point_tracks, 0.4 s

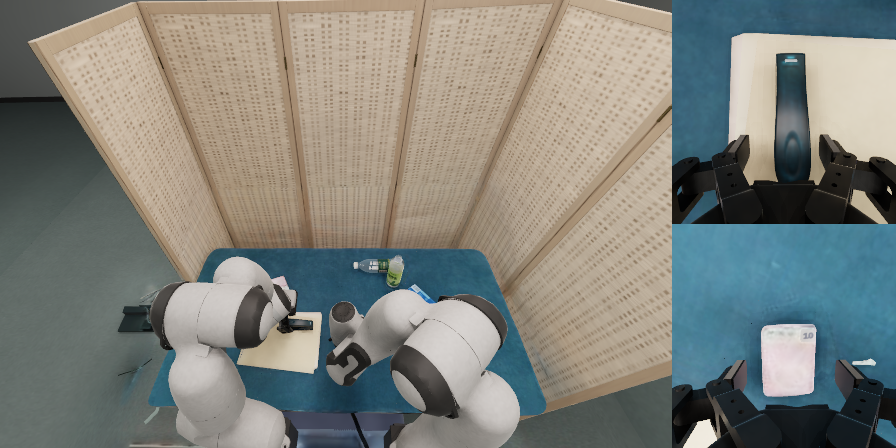R 31 475 1051, 3 68 73, 40 66 -63, 76. L -183 395 1143, 28 66 70, 1 72 -69, 62. Camera 1144, -2 -69 -73
0: (343.9, 339.1, 0.963)
1: (339.0, 339.4, 1.082)
2: (349.9, 364.0, 1.021)
10: (278.6, 308.0, 1.059)
11: (289.9, 331.4, 1.115)
12: (292.0, 312.0, 1.171)

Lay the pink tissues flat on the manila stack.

0: (343.2, 342.2, 0.987)
1: (338.2, 342.5, 1.105)
2: (348.7, 366.7, 1.043)
